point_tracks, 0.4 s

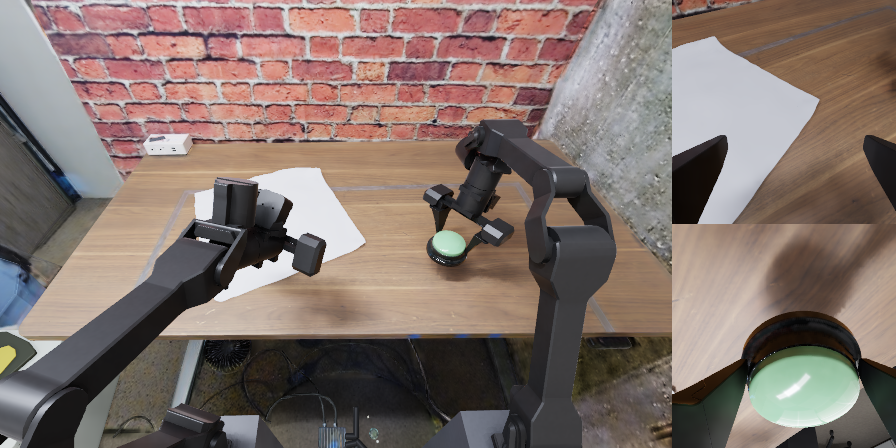R 261 33 706, -14 78 61, 62 55 -56, 69. L -77 19 605, 42 -12 90, 87 33 -36, 86. Camera 642, -1 -69 -73
0: (475.1, 193.7, 0.633)
1: (437.1, 227.8, 0.731)
2: (470.2, 250.9, 0.681)
10: (255.1, 245.3, 0.497)
11: (319.4, 243.4, 0.586)
12: (273.5, 224.5, 0.624)

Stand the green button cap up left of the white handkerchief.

0: (418.9, 196.3, 0.619)
1: (388.3, 231.2, 0.715)
2: (416.0, 253.5, 0.669)
10: (297.7, 266.5, 0.546)
11: (360.3, 272.7, 0.610)
12: (324.5, 242.2, 0.665)
